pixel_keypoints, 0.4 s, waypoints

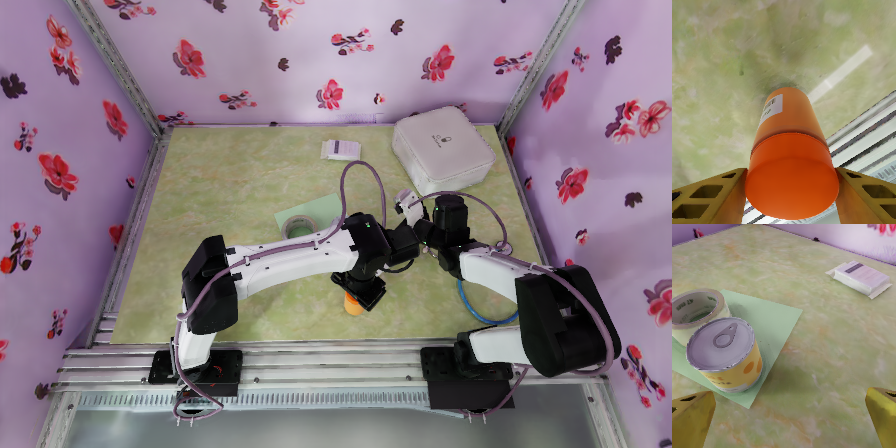R 130 -13 853, -67 -29 68, 67 -63 39, 92. L 46 151 749, -1 50 86, 73 59 -34, 50. Camera 843, 0 -50 -87

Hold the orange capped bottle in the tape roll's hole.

R590519498535517497565473499 L500505473504552486494540467
